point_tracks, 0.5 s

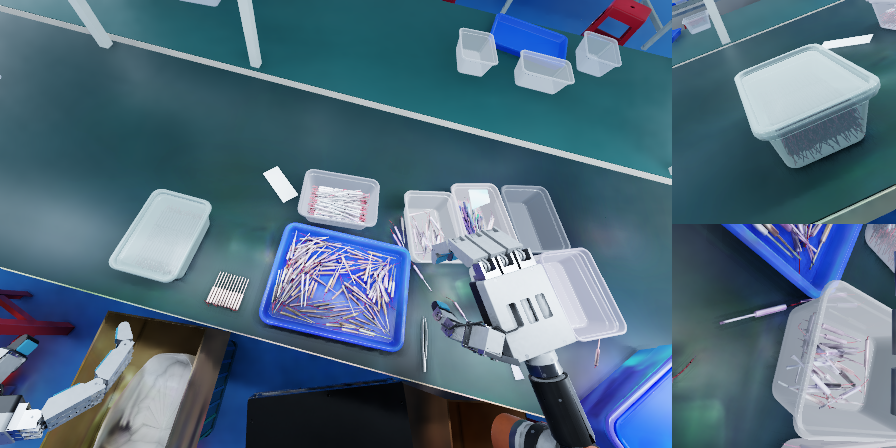R 206 120 509, -19 19 96, -31 92 -24, 62, tips -100 -56 142, -116 -135 144, -87 -150 140, -60 -166 137. L -462 196 441, -10 -70 71, 99 -3 11, 106, tips -104 46 145, -136 172 142, -106 187 141, -75 199 139. Camera 631, 10 -42 -90
0: (491.6, 290.1, 0.393)
1: (448.8, 266.4, 0.519)
2: (439.5, 308.6, 0.499)
3: (-0.100, -0.056, 0.142)
4: (-0.116, -0.135, 0.144)
5: (-0.087, -0.150, 0.140)
6: (-0.060, -0.166, 0.137)
10: (-1.8, 433.9, 0.356)
11: (97.7, 339.6, 0.448)
12: (12.7, 345.6, 0.434)
13: (-0.104, 0.046, 0.145)
14: (-0.136, 0.172, 0.142)
15: (-0.106, 0.187, 0.141)
16: (-0.075, 0.199, 0.139)

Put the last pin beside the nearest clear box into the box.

0: (481.3, 291.8, 0.412)
1: (441.0, 272.9, 0.539)
2: (432.1, 315.0, 0.511)
3: (-0.099, -0.056, 0.142)
4: (-0.115, -0.134, 0.144)
5: (-0.087, -0.149, 0.140)
10: (-1.5, 433.9, 0.356)
11: (98.7, 339.6, 0.448)
12: (12.1, 345.7, 0.434)
13: (-0.103, 0.046, 0.145)
14: (-0.135, 0.172, 0.142)
